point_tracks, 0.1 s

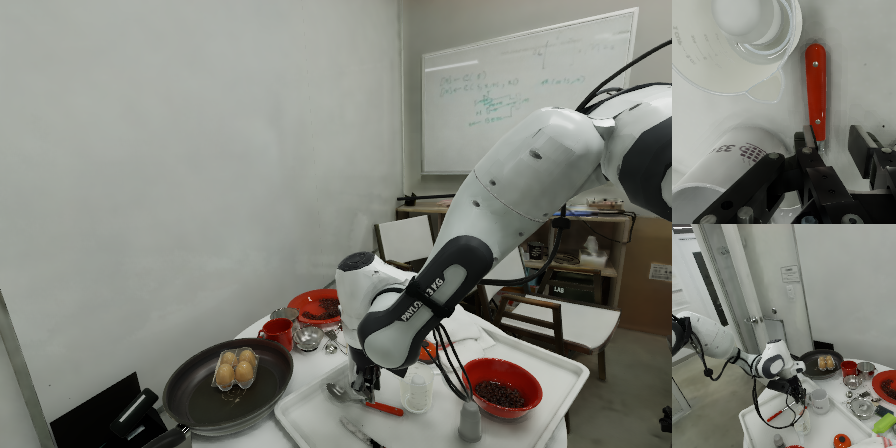R 81 373 725, 14 90 41, -47 42 -78, 31. Camera 606, -6 -97 -24
0: (367.0, 350.9, 0.676)
1: (376.6, 381.5, 0.745)
2: (367.9, 400.3, 0.705)

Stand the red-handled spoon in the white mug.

0: (366.4, 353.7, 0.679)
1: (374.5, 382.4, 0.752)
2: (367.4, 402.0, 0.710)
